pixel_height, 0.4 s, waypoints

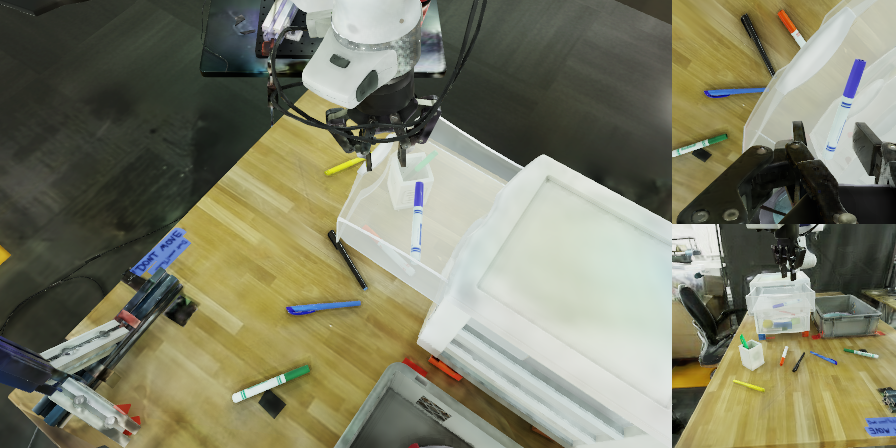R 70 560 388, 13 99 -9, 99 -12 7, 36. Camera 906, 1 89 46, 100 -1 0

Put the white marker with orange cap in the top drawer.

R342137300484478486499
